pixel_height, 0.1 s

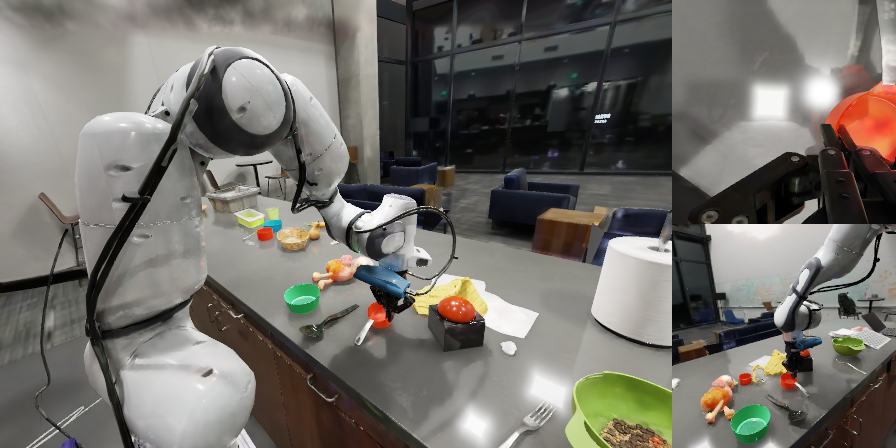R 111 501 623, -8 100 3, -76 -8 65, 5. Camera 543, -3 33 94, 100 8 0

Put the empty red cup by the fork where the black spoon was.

R388317037504497499535
